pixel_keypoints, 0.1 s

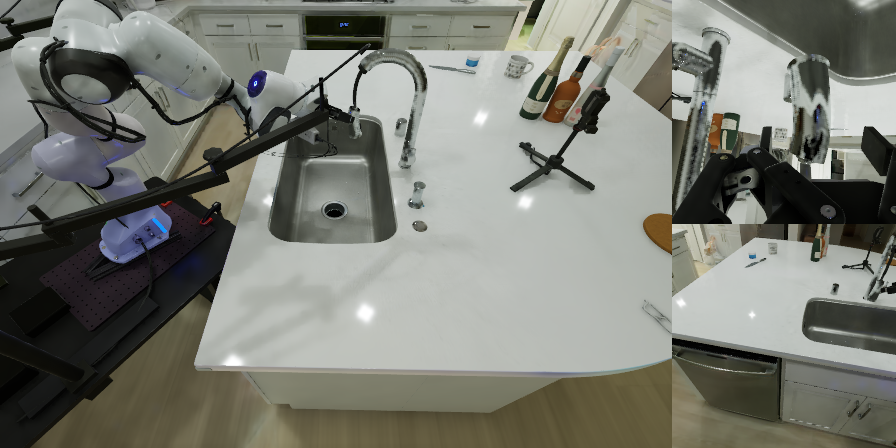R 29 -360 1005, 67 -3 74, -66 -49 57, 76. Camera 705, 0 -66 -75

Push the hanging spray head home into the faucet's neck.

R492333537527353533506338535
